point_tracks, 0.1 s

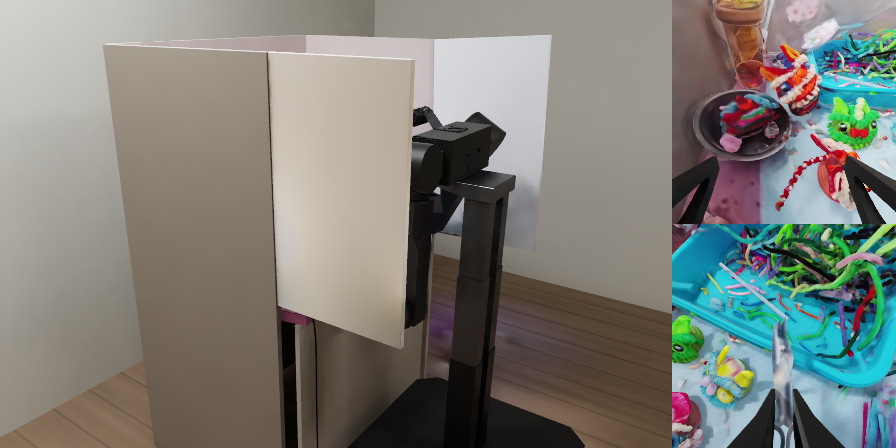R -62 -50 2109, -69 66 30, 23 -19 95, 13. L -179 73 1781, -74 17 65, 60 -29 75, 99. Camera 798, 0 -94 -34
0: (341.8, 187.2, 2.073)
1: (317.4, 210.9, 2.094)
2: (319.8, 209.3, 2.125)
10: (304.6, 242.3, 1.703)
11: (289.5, 242.2, 1.826)
12: (262.9, 254.8, 1.737)

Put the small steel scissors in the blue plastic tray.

0: (332.5, 187.5, 2.089)
1: (308.4, 211.2, 2.104)
2: (310.0, 210.3, 2.130)
